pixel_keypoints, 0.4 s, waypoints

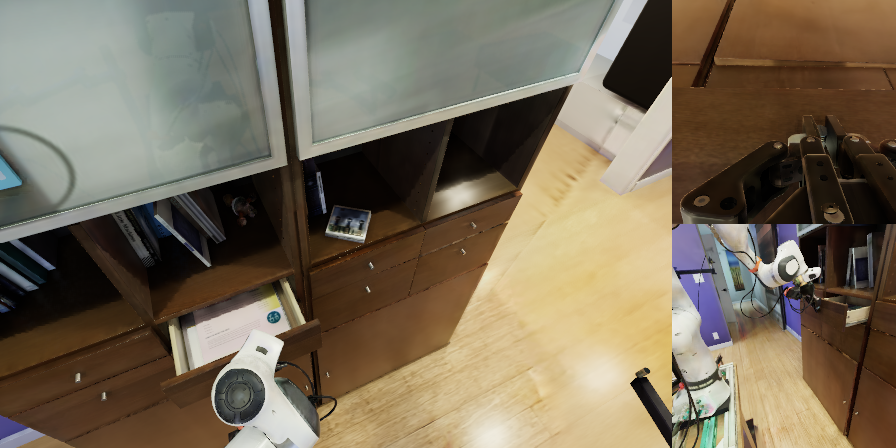R -186 330 827, -16 29 94, -91 32 -26, 12. Camera 1123, 0 -67 -74

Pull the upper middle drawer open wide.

R426786437430765444421772447
